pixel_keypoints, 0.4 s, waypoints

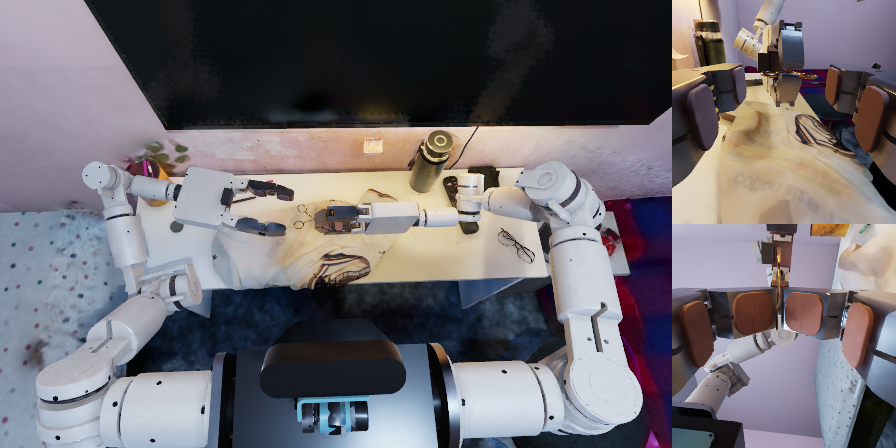R -69 -5 1071, -99 4 -12, -10 35 93, 4. L -133 -30 1072, 98 17 3, -15 92 -36, 92. Camera 1181, 0 -36 -93

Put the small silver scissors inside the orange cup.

R518495500475496503474499497 L421476500460519498469458501
